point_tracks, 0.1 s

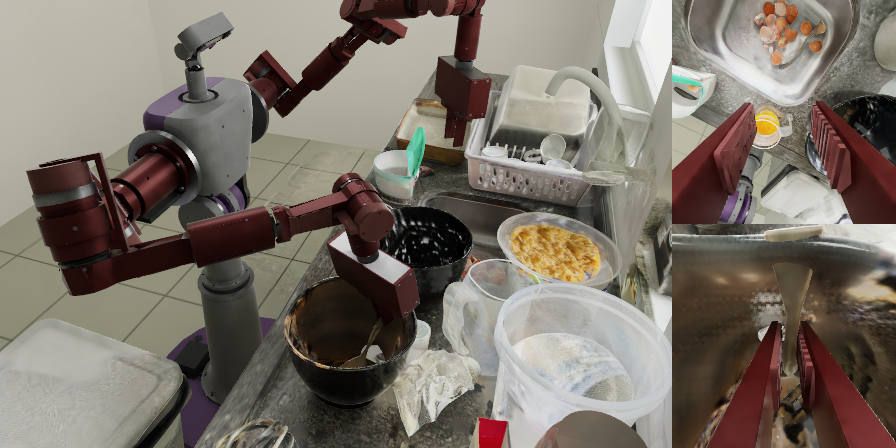R 87 166 978, 22 73 65, 66 38 -65, 8. L 265 -196 1210, 0 83 56, 26 54 -80, 36. Camera 975, 0 -83 -56
0: (372.2, 271.3, 0.900)
1: (378.7, 311.8, 0.987)
2: (389.8, 319.4, 0.969)
10: (461.2, 84.7, 1.142)
11: (459.5, 142.0, 1.187)
12: (448.7, 131.7, 1.232)

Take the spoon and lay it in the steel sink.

0: (369.4, 264.7, 0.886)
1: (378.1, 307.2, 0.971)
2: (386.0, 312.6, 0.958)
10: (461.4, 86.5, 1.145)
11: (459.3, 143.6, 1.190)
12: (448.6, 133.1, 1.235)
